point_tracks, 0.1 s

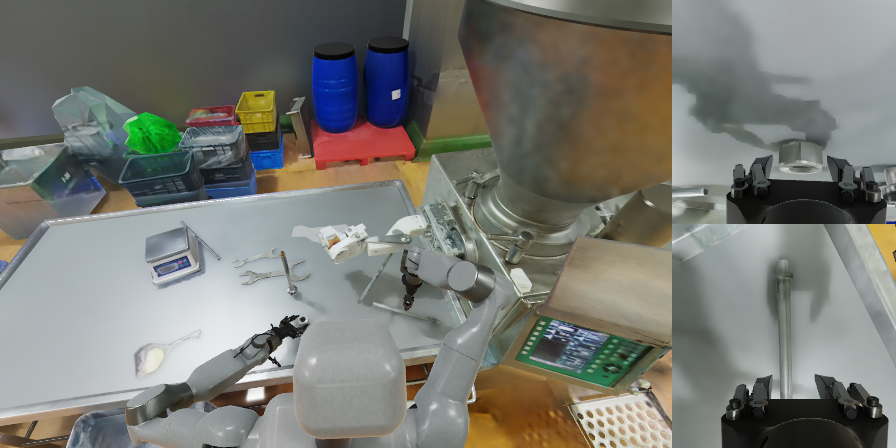R 308 347 1265, 5 70 71, -34 68 -64, 50. L -149 435 1323, 52 -8 85, -79 -42 45, 64. Camera 1266, -3 -69 -72
0: (411.1, 289.4, 1.179)
1: (408.8, 297.6, 1.287)
2: (405.8, 311.5, 1.242)
10: (285.2, 330.9, 1.221)
11: (296.3, 315.2, 1.342)
12: (310.0, 325.8, 1.304)

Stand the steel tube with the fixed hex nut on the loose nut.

0: (410.8, 291.9, 1.196)
1: (408.6, 299.7, 1.304)
2: (405.6, 313.6, 1.259)
10: (282.1, 332.4, 1.204)
11: (293.5, 316.4, 1.325)
12: (307.4, 327.2, 1.287)
